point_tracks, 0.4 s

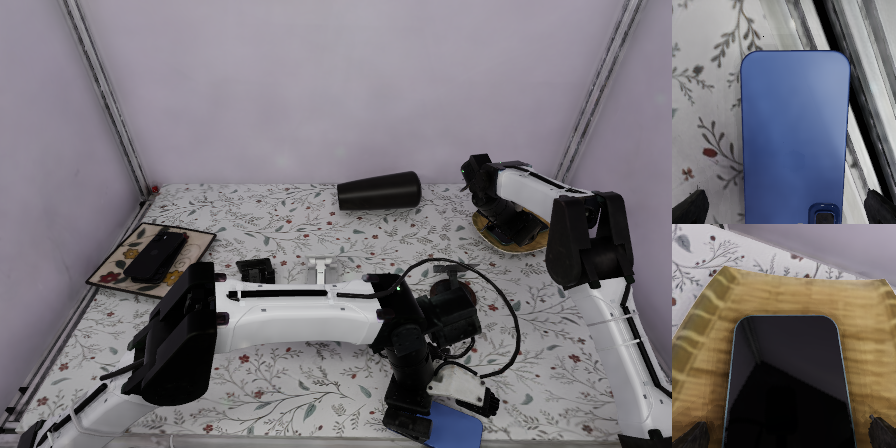R 433 6 957, 65 34 68, 43 57 -70, 94. L 141 288 628, 30 79 54, -40 62 -68, 94. Camera 668, -1 -76 -65
0: (497.7, 208.3, 0.876)
1: (499.3, 213.4, 0.997)
2: (534.8, 240.8, 0.918)
10: (410.6, 361.0, 0.563)
11: (415.7, 442.5, 0.589)
12: (434.1, 375.2, 0.666)

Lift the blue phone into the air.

0: (497.7, 208.3, 0.876)
1: (499.2, 213.4, 0.997)
2: (534.9, 240.9, 0.918)
10: (407.7, 369.9, 0.577)
11: (409.8, 450.0, 0.602)
12: (427.7, 383.6, 0.682)
